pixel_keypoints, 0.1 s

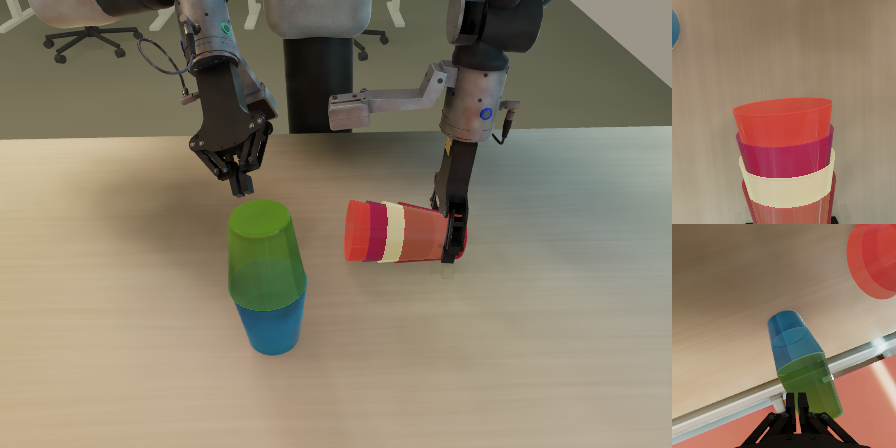R -101 -40 548, 24 95 -18, 93 -28 -25, 2. L 133 13 643, -6 83 56, 1 -56 83, 69. Camera 437, -1 -79 -61

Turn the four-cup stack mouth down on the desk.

R398292494413451511427444509 L634386505599486504612548498
